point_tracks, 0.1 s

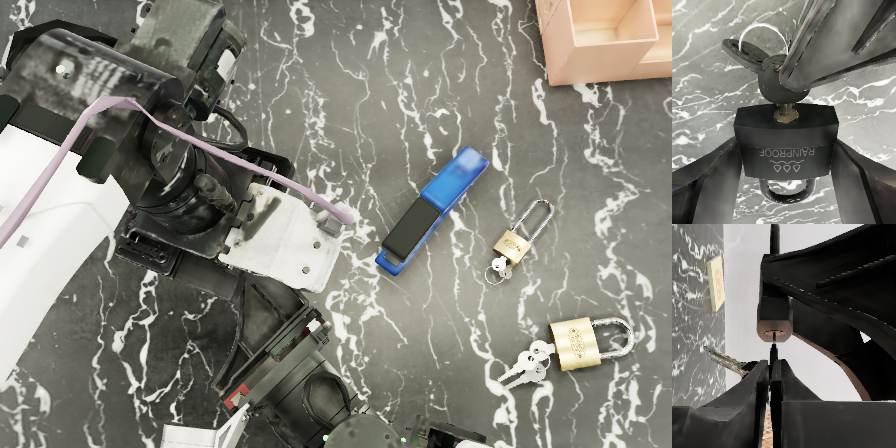R -73 35 619, -70 -70 17, -2 -22 -97, 4. L -114 1 622, 23 33 92, -37 90 -23, 55. Camera 750, 1 -24 -97
0: (349.2, 372.3, 0.599)
1: (249.6, 268.6, 0.631)
2: (245.7, 263.6, 0.608)
10: (129.7, 167.6, 0.512)
11: (180.3, 265.8, 0.614)
12: (217.6, 184.7, 0.631)

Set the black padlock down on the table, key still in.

0: (346.6, 372.8, 0.592)
1: (243.0, 269.9, 0.621)
2: (240.6, 264.9, 0.602)
10: (146.9, 177.4, 0.518)
11: (209.6, 257.3, 0.620)
12: (226.8, 221.1, 0.628)
